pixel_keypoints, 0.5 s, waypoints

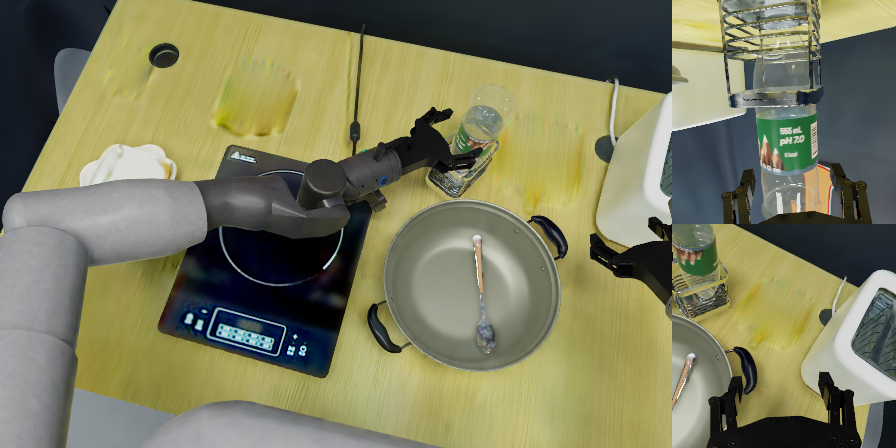R 394 13 715, -7 -53 85, 95 -29 -10, 72. L 193 -140 814, 83 -37 41, -51 -80 31, 72. Camera 884, 0 -36 -93

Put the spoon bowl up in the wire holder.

R824584501751529507776499507 L505422467549352478586407470
